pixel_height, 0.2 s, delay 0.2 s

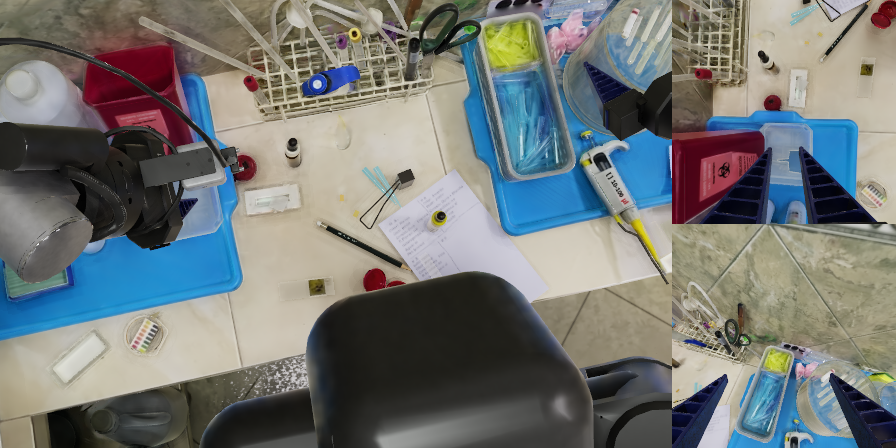R 296 633 291, -37 56 74, 88 -4 47, 103. L -172 778 179, 35 90 25, 25 17 -95, 29. Camera 950, 0 98 17, 100 0 0

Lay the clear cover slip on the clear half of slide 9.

L224187143491532513500
